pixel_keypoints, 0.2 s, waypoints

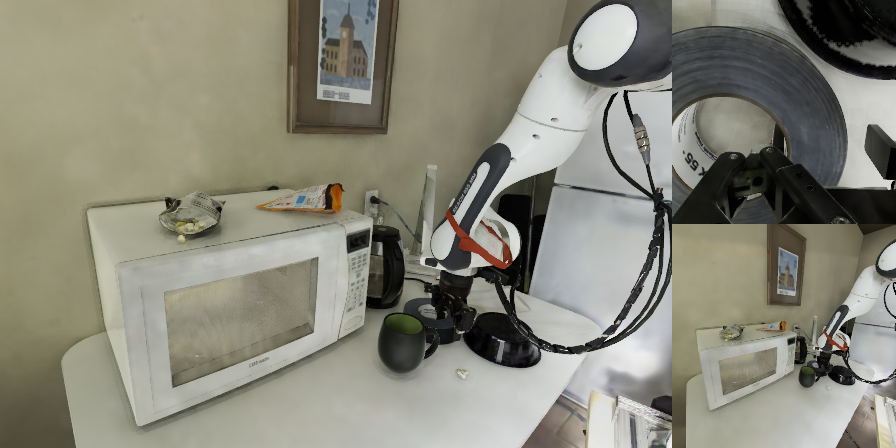R 282 269 887, -5 95 29, 32 29 -90, 63. Camera 534, 5 -96 -29

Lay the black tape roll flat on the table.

R615595510603651490613665531
